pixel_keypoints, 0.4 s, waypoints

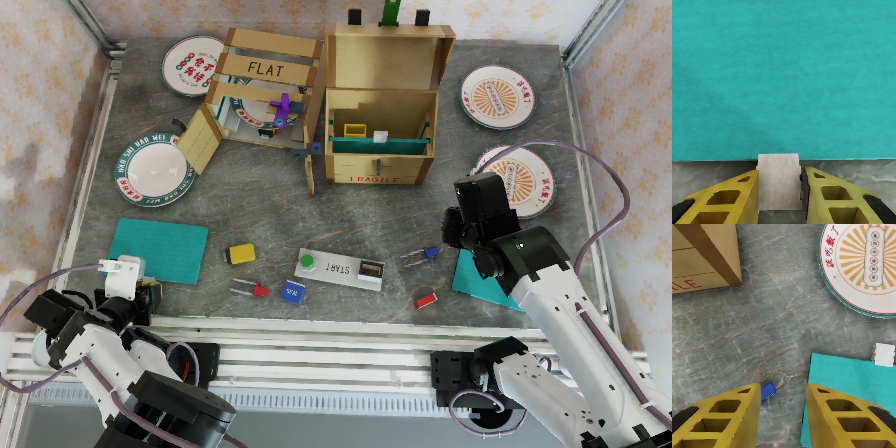R 231 -3 749, 7 -19 98, 99 16 -4, 28. L -389 127 838, 7 -34 94, 99 10 -4, 25. Camera 844, -1 -32 -95

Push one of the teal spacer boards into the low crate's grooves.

R643519500611494500640501500 L271636466313591473303589472
